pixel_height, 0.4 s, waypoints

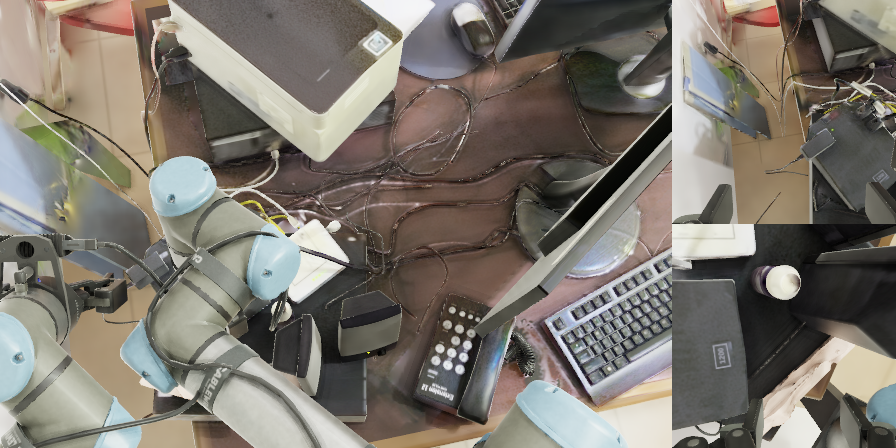R -161 1186 265, 8 95 -30, 55 -29 -78, 55. L -329 1017 277, -5 87 49, 100 3 4, 87. Camera 1462, 0 94 33, 100 0 0

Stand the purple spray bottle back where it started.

R238306281503559476499
